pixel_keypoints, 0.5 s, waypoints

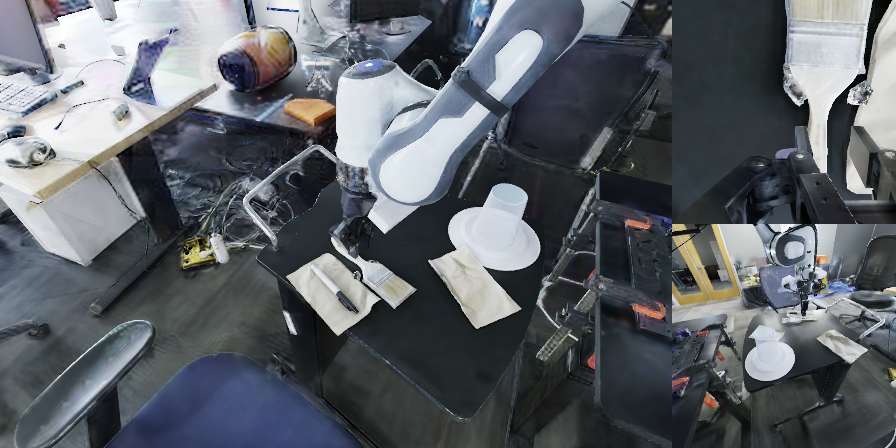R 46 44 707, 1 72 69, -71 50 -50, 31. Camera 577, -1 -72 -70

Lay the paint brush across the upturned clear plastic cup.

R522484548530538543510559542
